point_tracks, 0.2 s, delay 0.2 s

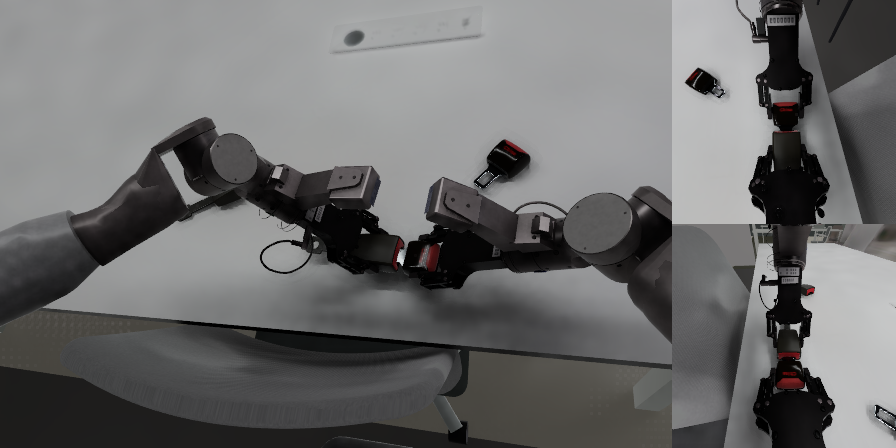R 124 48 707, -61 14 78, 28 -88 38, 50. L 56 39 737, 74 45 49, -28 88 -38, 50. Camera 689, -31 -46 -83
0: (497.2, 249.2, 0.613)
1: (418.5, 281.0, 0.694)
2: (429.2, 235.7, 0.720)
10: (311.3, 212.5, 0.678)
11: (367.9, 272.0, 0.724)
12: (380.0, 229.4, 0.750)

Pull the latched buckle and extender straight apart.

0: (495.8, 255.1, 0.630)
1: (421.2, 278.3, 0.715)
2: (428.4, 248.0, 0.733)
10: (315.8, 218.8, 0.694)
11: (372.5, 270.1, 0.744)
12: (380.5, 241.1, 0.763)
